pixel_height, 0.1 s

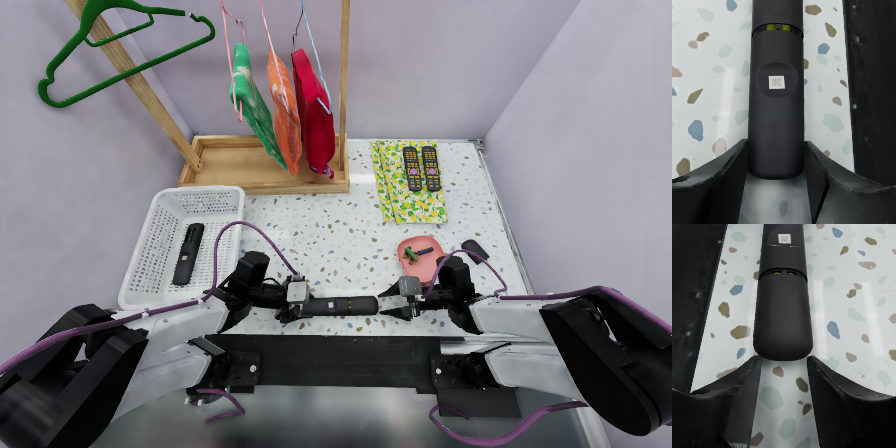R 129 678 122, -96 29 -2, -2 -2 100, 37. L -67 682 118, 89 45 -3, 2 -11 -99, 46. Camera 703, 0 88 47, 100 0 0

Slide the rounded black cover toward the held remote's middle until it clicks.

R381303025497499499499 L310305022500500500454
